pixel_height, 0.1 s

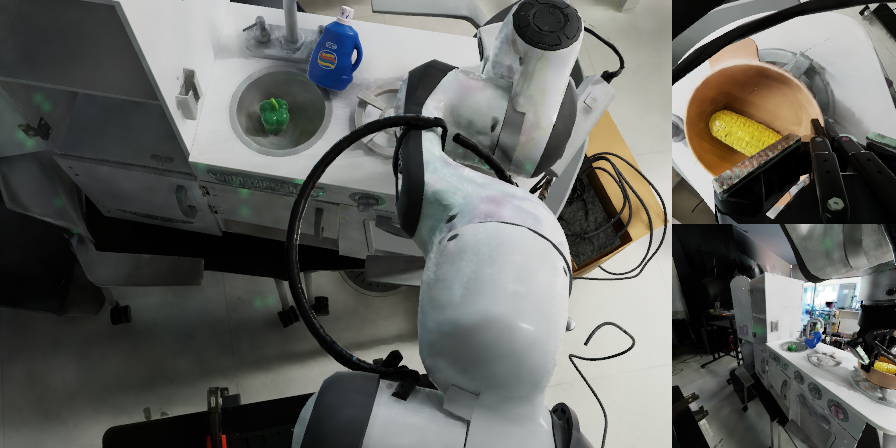R 231 927 452, 7 99 10, -59 12 -80, 5. Camera 1268, 0 94 33, 100 0 0

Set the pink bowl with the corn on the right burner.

R494142340500500500498
